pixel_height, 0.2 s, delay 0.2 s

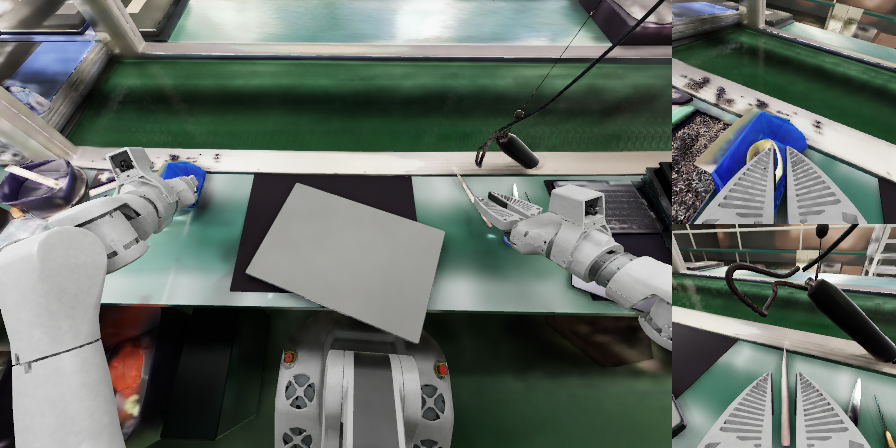R 329 510 324, -27 52 81, 95 0 32, 29. L -365 518 387, -20 66 73, 92 -12 37, 13. Base. Camera 554, -1 89 46, 100 1 0

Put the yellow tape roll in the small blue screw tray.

R487200044500500500501 L184181046500499500501 B500500500
